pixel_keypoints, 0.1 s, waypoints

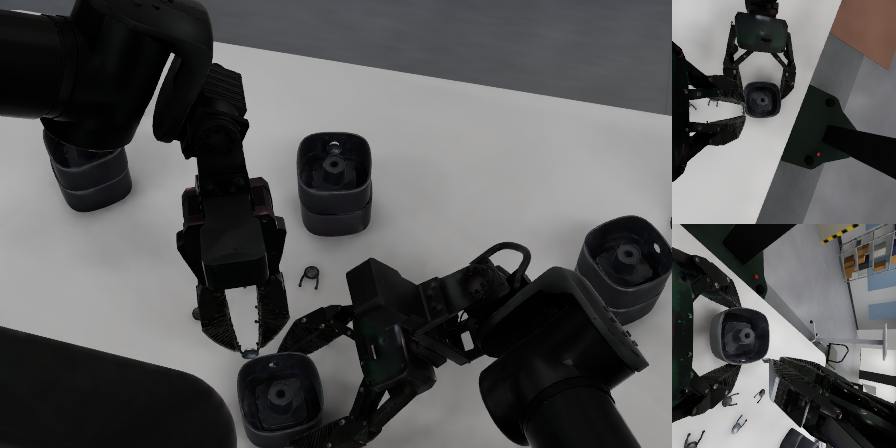R -59 182 1004, -81 45 38, -19 -81 55, 82. L -84 108 961, 5 78 62, -98 14 -10, 20. Camera 951, 0 -56 -83

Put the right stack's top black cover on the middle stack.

R537706503444818515435735493 L422535500424683501444678499
